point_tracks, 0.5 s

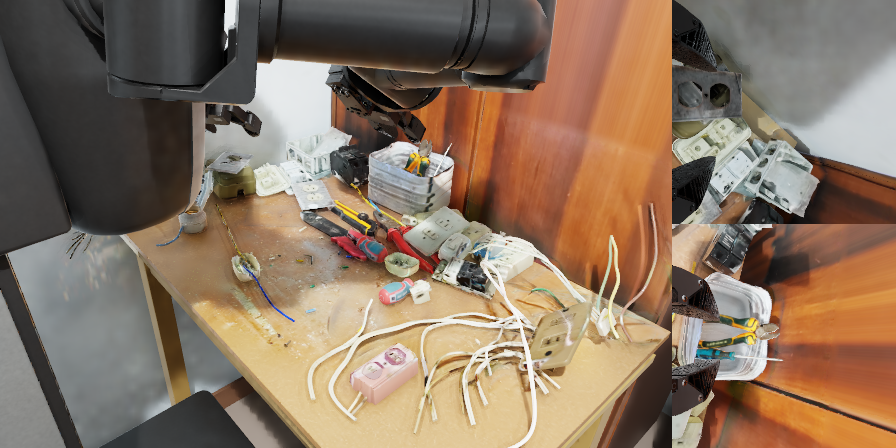R 130 -165 1039, 42 28 86, 81 32 -49, 39. L -211 -190 1154, 17 21 96, 97 12 -20, 82. Camera 595, 0 -85 -53
0: (383.2, 107.1, 0.935)
1: (391.6, 132.9, 1.054)
2: (419.0, 140.4, 1.024)
10: (213.4, 109.7, 1.039)
11: (258.5, 135.7, 1.144)
12: (212.7, 131.2, 1.165)

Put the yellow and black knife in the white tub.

0: (382.9, 112.2, 0.933)
1: (383.6, 139.5, 1.053)
2: (413.6, 144.6, 1.030)
10: (213.3, 109.9, 1.039)
11: (258.3, 136.0, 1.144)
12: (212.8, 131.5, 1.165)
